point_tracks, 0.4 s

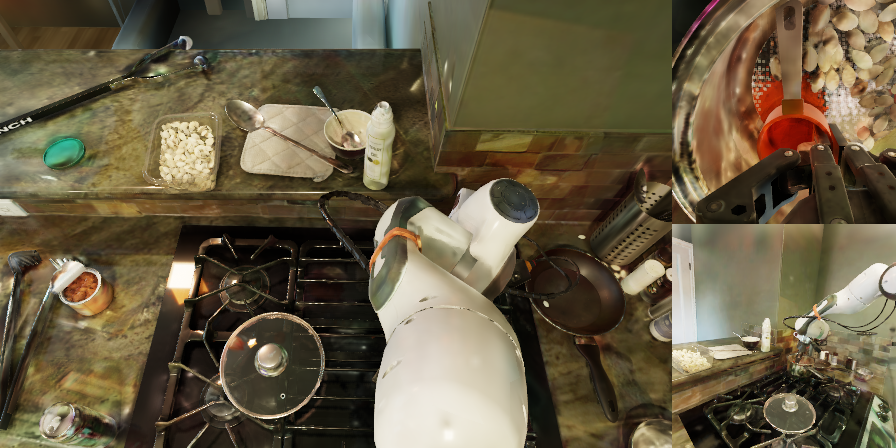R 196 88 869, -10 34 93, -90 37 -23, 6. Camera 875, -1 -54 -84
0: (454.0, 250.7, 0.757)
1: (438.5, 265.2, 0.872)
2: (427.5, 270.2, 0.866)

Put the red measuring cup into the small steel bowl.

0: (455.0, 245.0, 0.737)
1: (437.7, 261.3, 0.851)
2: (429.1, 265.2, 0.847)
